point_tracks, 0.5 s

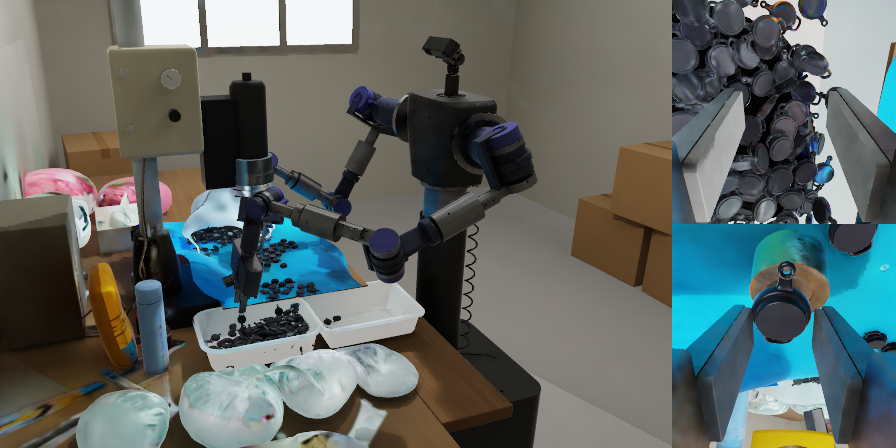R -265 73 2037, -11 95 -28, 98 7 -16, 25. L -267 222 1695, -20 85 49, -39 -53 75, 36. Camera 930, 0 -94 -34
0: (261.8, 211.9, 2.070)
1: (250.2, 245.4, 2.040)
2: (263.2, 246.4, 2.033)
10: (245.6, 268.8, 1.636)
11: (237.5, 297.4, 1.716)
12: (242.9, 310.2, 1.674)

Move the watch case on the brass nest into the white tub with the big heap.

0: (261.2, 220.9, 2.055)
1: (251.3, 255.0, 2.024)
2: (261.1, 255.7, 2.019)
10: (245.6, 268.7, 1.636)
11: (237.6, 297.6, 1.716)
12: (242.8, 310.0, 1.674)
